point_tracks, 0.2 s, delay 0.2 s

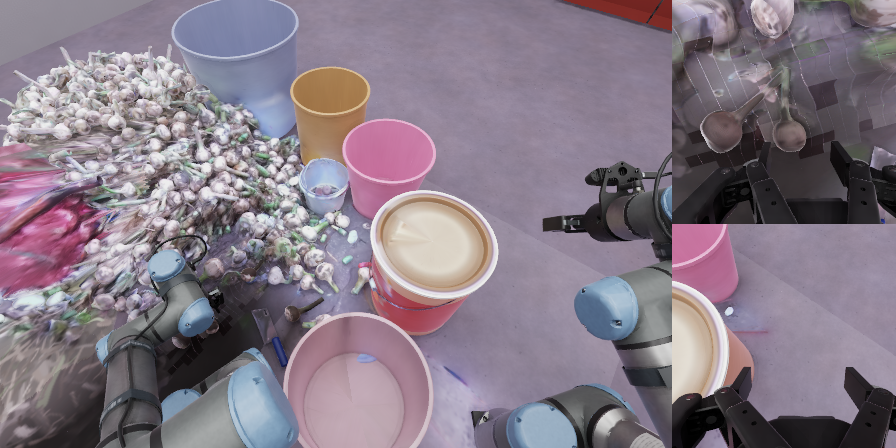R 499 7 780, 2 9 100, 100 1 -2, 87. L -376 268 1047, 0 57 82, 81 -48 34, 59. Camera 1083, -1 -57 -82
0: (605.3, 221.9, 0.661)
1: (540.3, 227.0, 0.781)
2: (590.5, 227.4, 0.779)
10: (193.5, 299.2, 0.949)
11: (219.4, 308.1, 1.060)
12: (194.3, 323.6, 1.034)

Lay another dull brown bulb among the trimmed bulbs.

10: (192.4, 303.9, 0.951)
11: (218.1, 311.8, 1.064)
12: (193.5, 328.3, 1.036)
